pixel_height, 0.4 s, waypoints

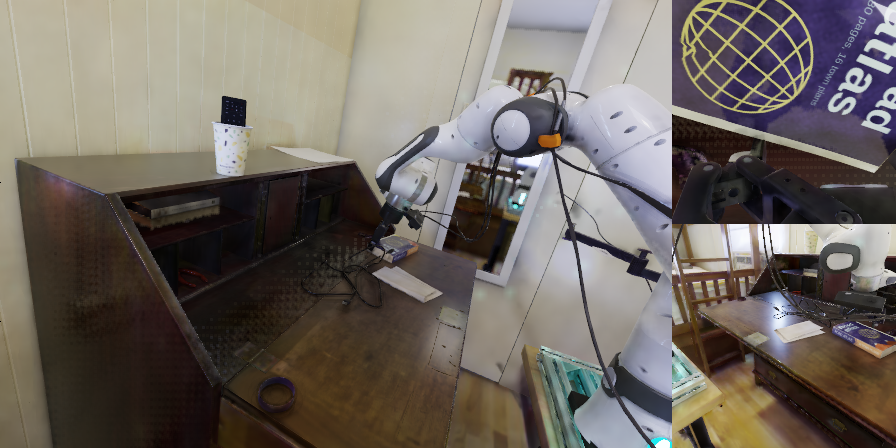R 198 413 1062, -28 95 10, -32 1 -95, 89. Camera 421, 5 32 95, 99 -17 0

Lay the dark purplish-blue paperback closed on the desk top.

R374237039500505501499
